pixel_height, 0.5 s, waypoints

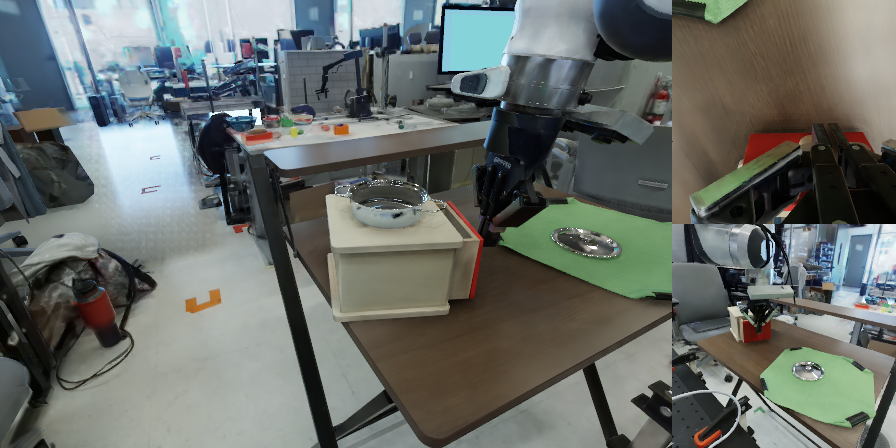R 200 228 399, -11 99 0, 7 0 -100, 7. Camera 300, -1 46 89, 100 2 0

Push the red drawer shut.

R463243058500500498501
